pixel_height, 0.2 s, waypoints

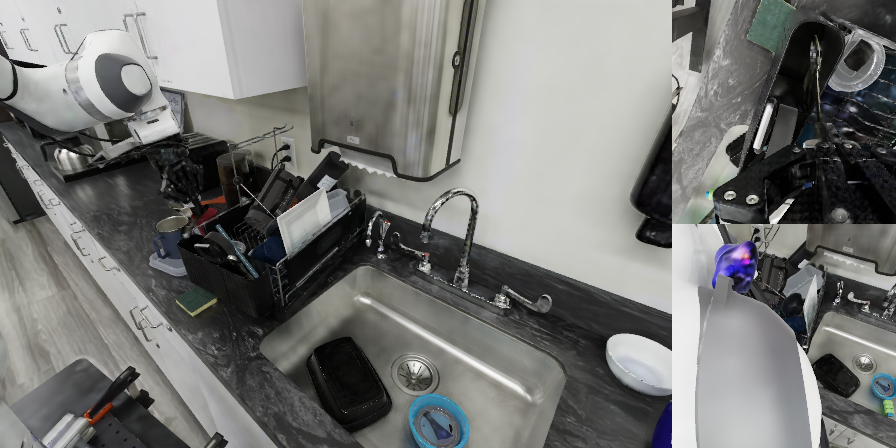R -319 337 647, 21 98 -1, 22 -4 97, 2. Camera 740, -2 51 86, 100 3 0

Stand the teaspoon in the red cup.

R191181438496495492498
